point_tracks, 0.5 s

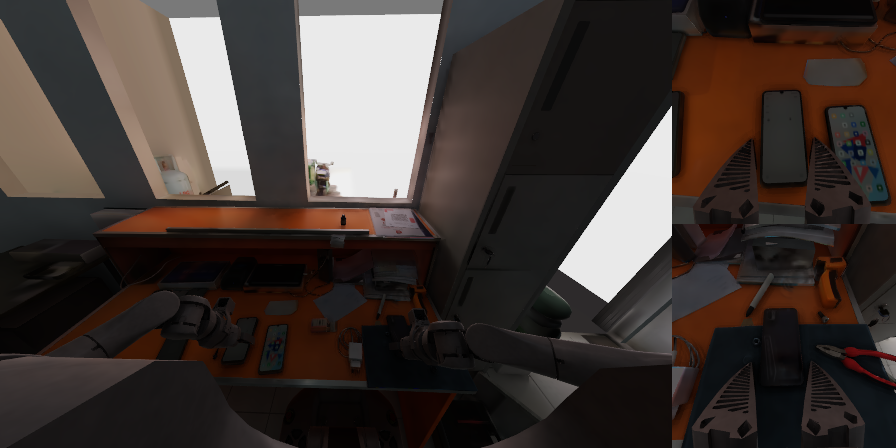R 250 446 691, 1 56 83, 100 1 -2, 95. L -359 435 700, -3 66 75, 100 -2 6, 98. Base. Camera 735, 0 -89 -46
0: (416.4, 345.8, 0.592)
1: (389.2, 346.7, 0.693)
2: (421.2, 347.5, 0.690)
10: (224.7, 335.5, 0.610)
11: (254.6, 341.6, 0.704)
12: (221.4, 343.5, 0.697)
base: (0.000, 0.000, 0.000)

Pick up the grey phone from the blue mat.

0: (416.4, 346.3, 0.592)
1: (394.7, 347.4, 0.692)
2: (415.6, 347.9, 0.690)
10: (224.7, 335.5, 0.610)
11: (254.8, 341.5, 0.704)
12: (221.2, 343.5, 0.696)
